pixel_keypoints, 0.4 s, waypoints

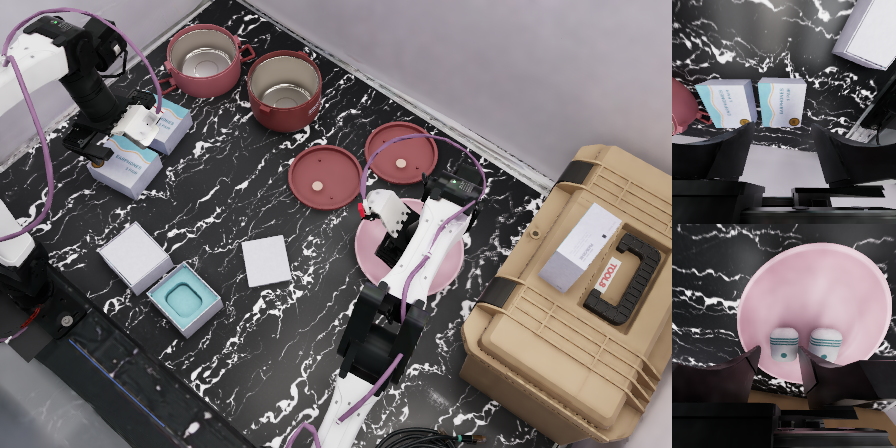R 133 75 1192, -39 32 87, 45 -76 48, 59. L -398 -149 1206, 24 57 79, -47 78 -42, 91. Camera 1131, 3 -45 -89

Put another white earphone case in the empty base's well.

R612531494571583499587534495 L245305500260412500300343501
